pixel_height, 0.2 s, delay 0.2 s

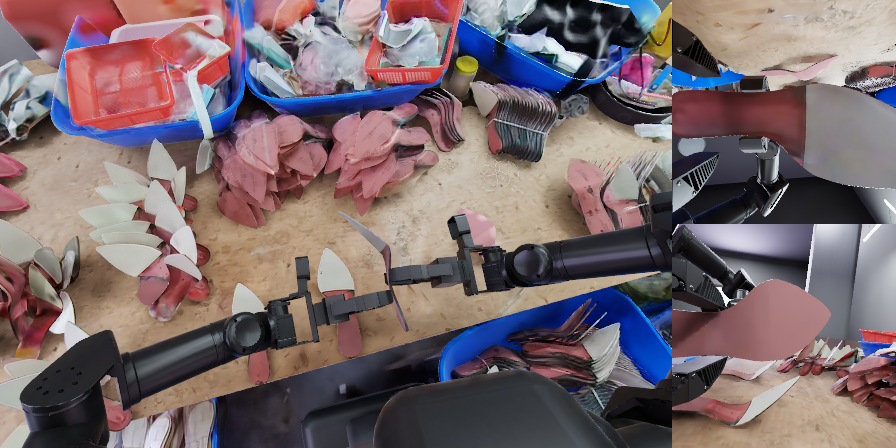R 109 708 203, -100 -2 -8, -3 99 13, 53. L 108 713 160, 98 1 22, 4 -99 -13, 81. Camera 856, -1 91 42, 100 1 0

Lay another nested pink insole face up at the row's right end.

R390277148500500500481 L394298141499500499461
